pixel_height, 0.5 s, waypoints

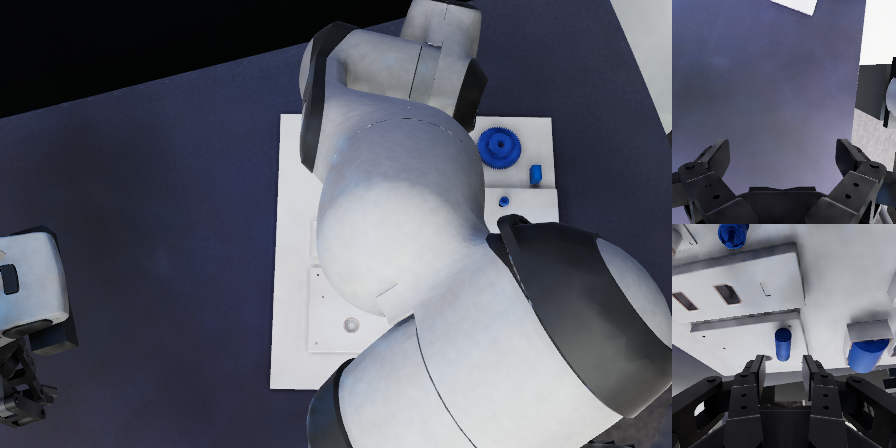R 62 927 220, -17 70 -69, 97 0 -24, 32. L -273 686 85, 2 100 -2, 30 -3 -95, 85. Camera 990, 0 96 28, 100 0 0

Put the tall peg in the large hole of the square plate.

R382276039501500500501
